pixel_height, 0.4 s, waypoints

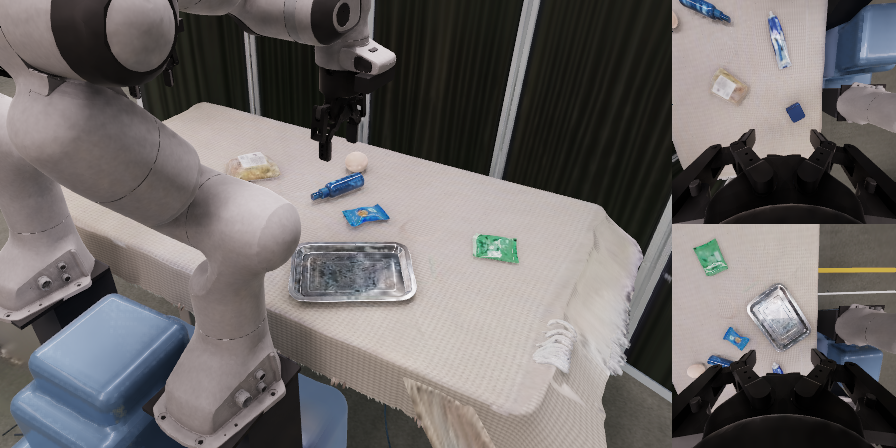R 6 455 874, -2 100 -3, -54 -4 -84, 85. L -409 450 1146, -2 100 -1, -56 -2 -83, 85. Camera 747, 0 58 81, 100 0 0

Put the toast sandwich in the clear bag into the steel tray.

R334143280500500500456 L158094282500493498475
